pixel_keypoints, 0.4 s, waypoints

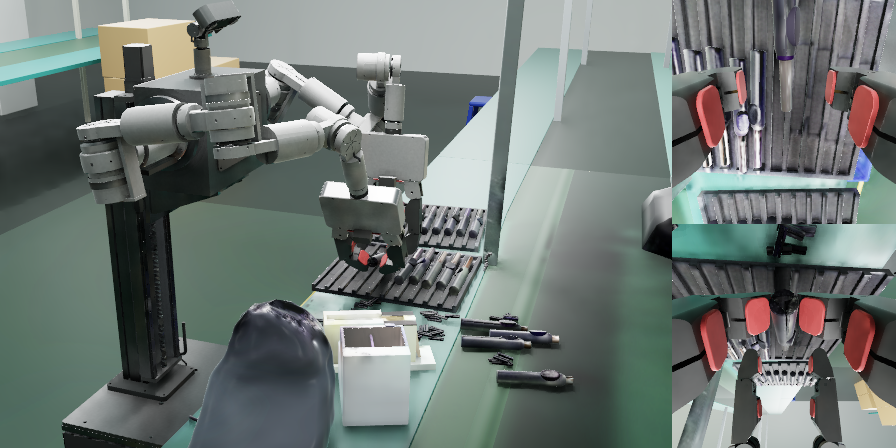R 95 104 1943, 15 61 78, -95 -12 28, 3. L 132 54 2053, -4 98 20, -94 -11 32, 106. Camera 852, 0 -94 -34

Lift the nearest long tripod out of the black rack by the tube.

R533518499541562500535561499 L553465502528530500574537501
